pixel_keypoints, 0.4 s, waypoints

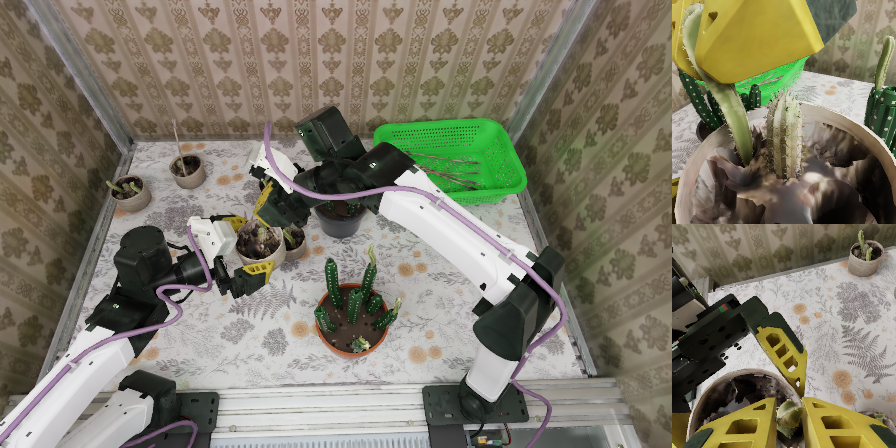R -127 -25 639, -83 28 47, 11 -76 64, 11. L -138 39 668, 85 -32 43, 50 74 -45, 83. Camera 840, 2 -54 -84

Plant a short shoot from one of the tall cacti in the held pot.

R481447518423490520427474515 L355570501434563505413505497
